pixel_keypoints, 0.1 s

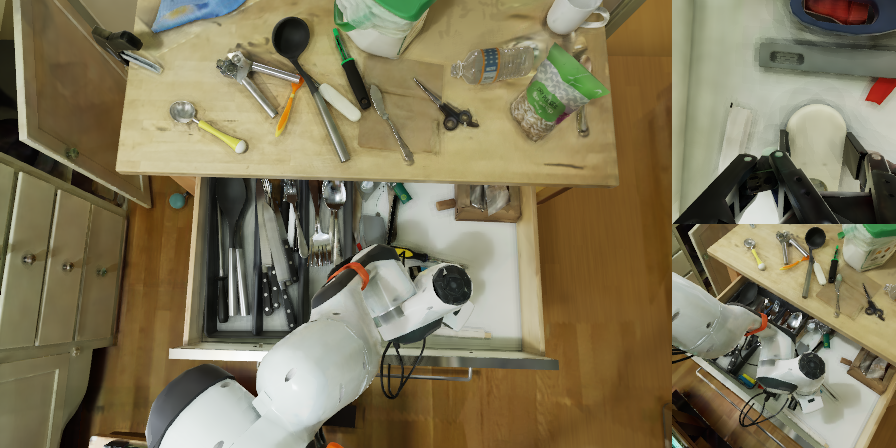R 180 181 1076, -3 24 97, -14 -96 23, 49. Camera 1127, 0 -19 -98

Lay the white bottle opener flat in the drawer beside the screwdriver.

R589603499579617505577598495
